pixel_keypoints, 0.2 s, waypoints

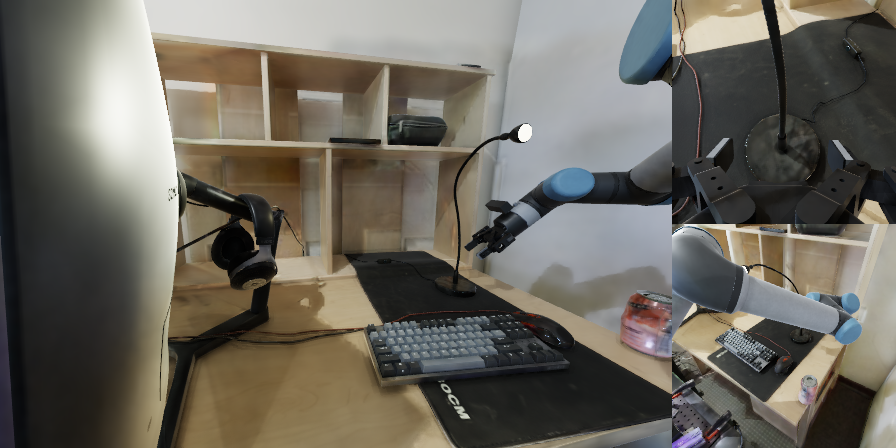R 440 90 701, -70 68 24, 18 -16 97, 85. Camera 339, 0 -99 -16

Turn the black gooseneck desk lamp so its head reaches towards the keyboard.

R683491481659537474641523490
